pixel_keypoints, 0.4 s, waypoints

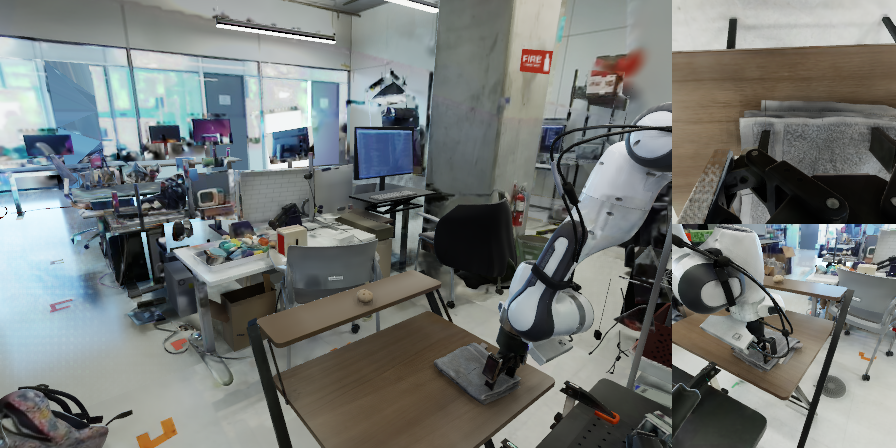R 425 415 943, -13 94 30, -83 6 -56, 88. Camera 676, 0 -96 -28

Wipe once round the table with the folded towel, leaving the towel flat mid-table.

R664684511663733507641751511
